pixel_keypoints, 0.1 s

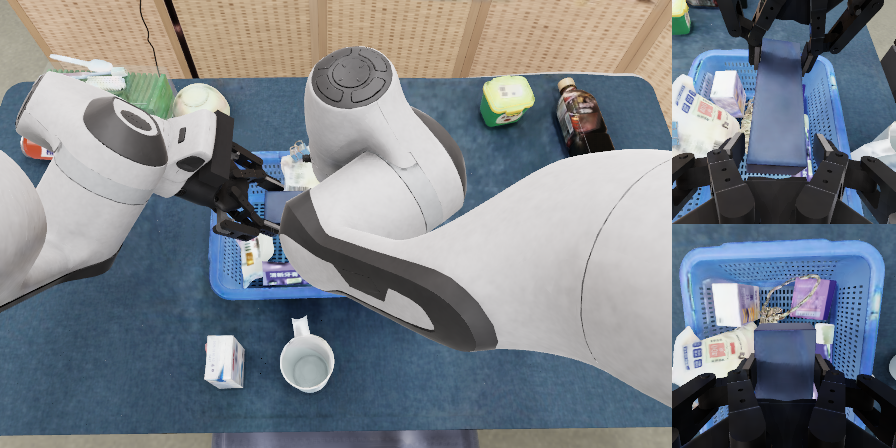R 17 -27 728, 1 30 95, 3 95 -30, 46. L -92 -24 727, 69 32 65, 2 89 -46, 62. Camera 846, 0 -43 -90

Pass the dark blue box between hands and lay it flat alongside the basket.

R523426495519460488520486505 L362426490432514488435434494
